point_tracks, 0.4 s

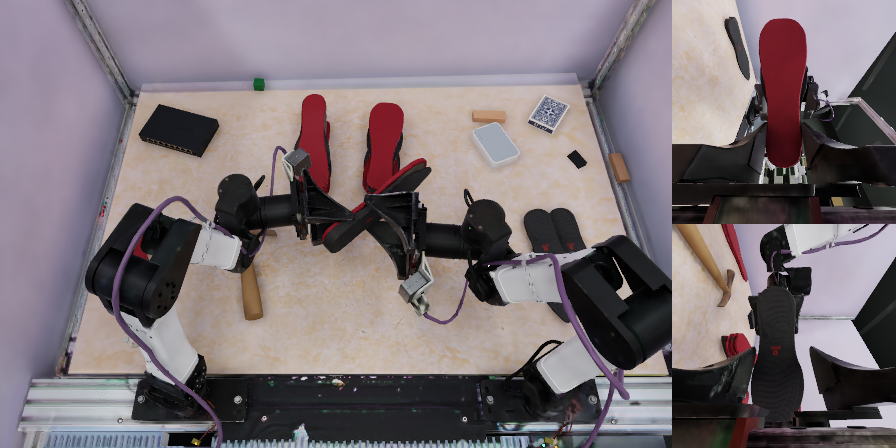R 59 -13 865, -100 -7 6, -2 -45 -89, 87. L 18 -4 872, 99 -11 -2, -6 -47 -88, 54. Camera 956, -3 -49 -87
0: (442.0, 221.9, 0.858)
1: (369.7, 230.5, 0.913)
2: (372.2, 201.2, 0.818)
10: (277.3, 229.0, 0.874)
11: (345.7, 210.9, 0.840)
12: (347.6, 231.2, 0.905)

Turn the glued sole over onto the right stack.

0: (466.9, 248.0, 0.841)
1: (391.3, 253.1, 0.896)
2: (398.7, 217.2, 0.808)
10: (276.2, 214.5, 0.877)
11: (346.2, 201.9, 0.868)
12: (343.8, 214.6, 0.913)
